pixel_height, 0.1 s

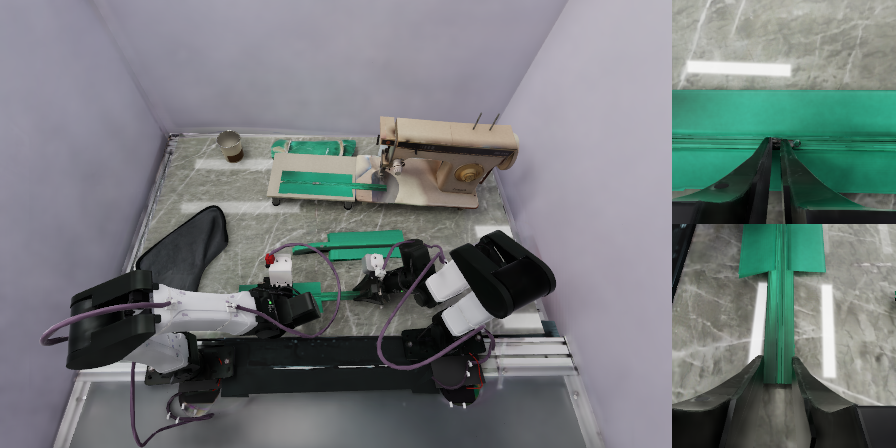R 73 839 285, -95 31 -7, -6 2 100, 24. L -132 830 272, -10 67 74, 99 8 6, 10. Camera 861, 2 86 51, 100 -2 0

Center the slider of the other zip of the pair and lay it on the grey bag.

R357292022501501500476 L278296032500500501490
